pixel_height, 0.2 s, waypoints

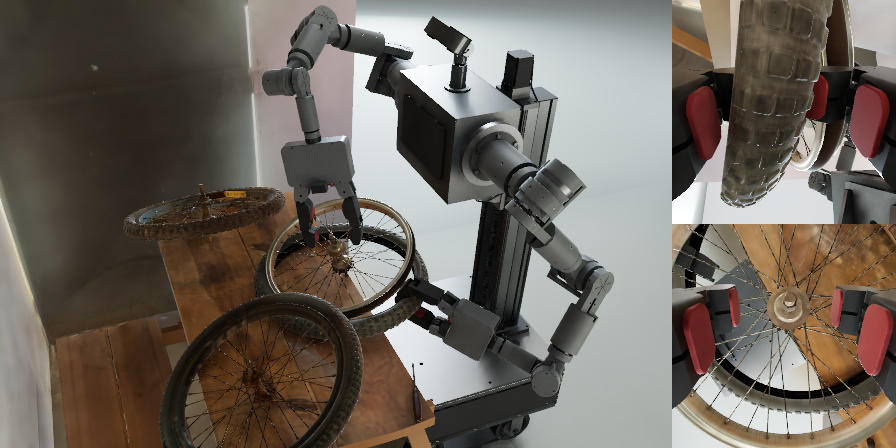R -5 1128 1575, 18 97 -17, -96 21 19, 106. L 160 1223 1479, -85 -23 48, 11 -96 -27, 1. Camera 1285, 0 56 83, 100 0 0

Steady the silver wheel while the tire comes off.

R334240156500500499474 L395289060499500500499
